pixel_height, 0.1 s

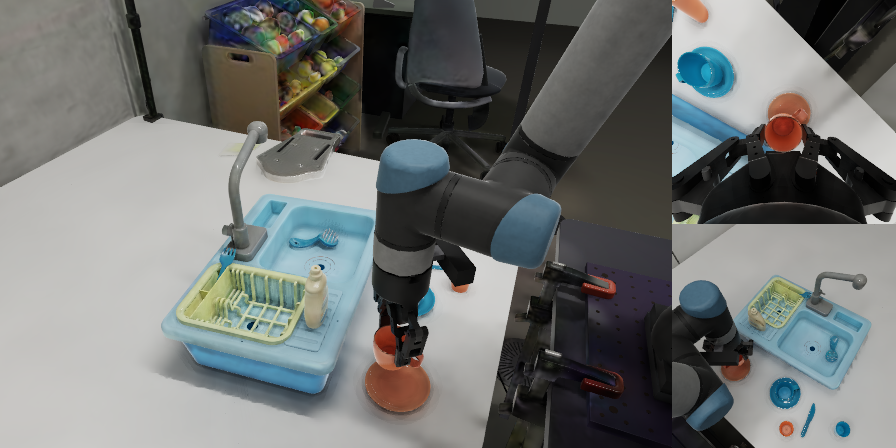R 84 549 472, 0 100 0, 28 0 -96, 54. Camera 642, 0 59 81, 100 0 0

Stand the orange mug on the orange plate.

R400359066500500500460
